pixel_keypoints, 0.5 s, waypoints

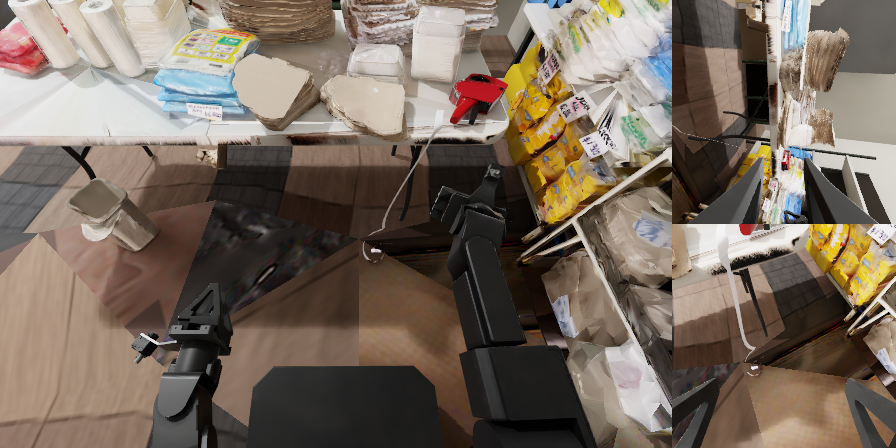R 290 -38 651, 31 -29 90, 91 36 -20, 99. L -213 125 531, 1 -76 65, -1 -65 -76, 31. Base. Camera 648, 0 -50 -87

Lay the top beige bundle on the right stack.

R638499501605460500660488500 L361712500377595504386613496 B524502496
